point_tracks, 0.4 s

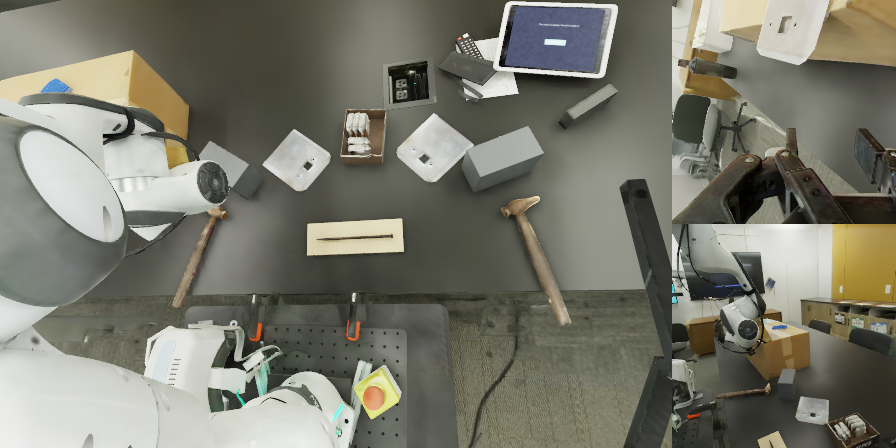R -462 -38 811, -77 9 63, 63 -6 77, 47. Camera 954, -20 -28 -94
0: (150.9, 199.5, 0.735)
1: (109.7, 207.2, 0.785)
2: (142.2, 206.5, 0.836)

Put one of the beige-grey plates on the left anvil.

0: (119.6, 206.3, 0.748)
1: (80.0, 200.9, 0.796)
2: (112.5, 208.1, 0.847)
